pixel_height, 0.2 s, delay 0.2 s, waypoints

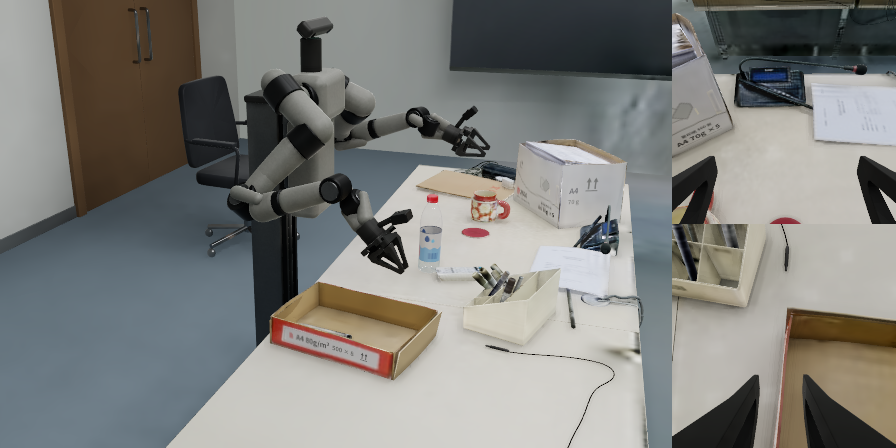R 155 695 1608, 66 70 -29, -41 1 -91, 27. L 465 577 2258, 87 38 -31, -33 0 -94, 89. Base. Camera 858, 0 34 94, 100 0 0

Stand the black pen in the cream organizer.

R363282141511505524502 L484150282501499499500
